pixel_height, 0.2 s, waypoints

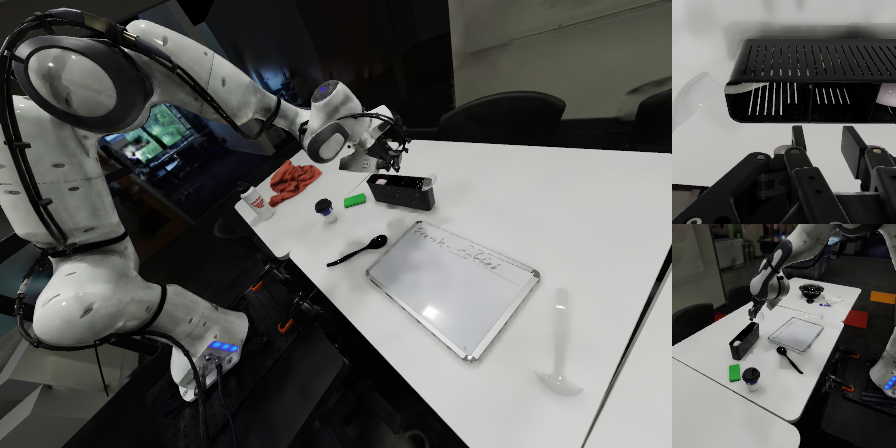R 24 404 649, 28 91 30, -74 1 67, 32. Camera 610, -28 63 73, 91 41 0

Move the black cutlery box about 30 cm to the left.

R392168206501501502499
